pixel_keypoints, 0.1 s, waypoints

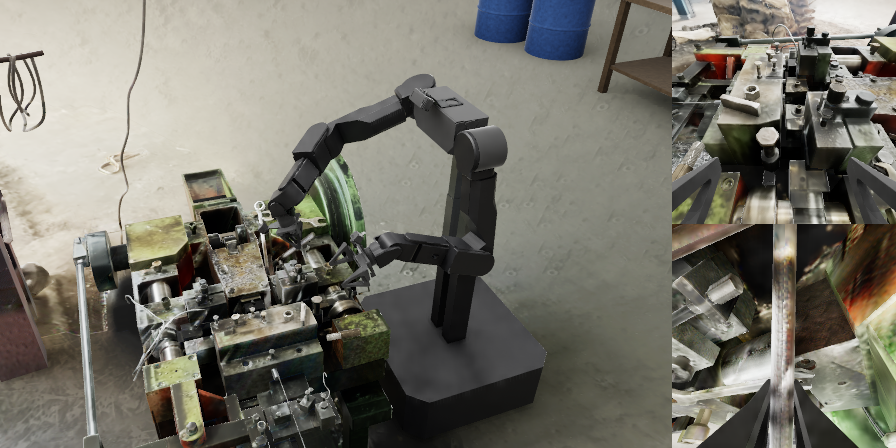R -126 68 1962, 34 80 49, 14 -56 82, 16. L 9 142 1705, -88 47 -8, -36 -54 76, 100. Camera 1155, 0 -83 -56

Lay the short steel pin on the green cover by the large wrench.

R453480494466527498467522491 L539544500497556498510591502
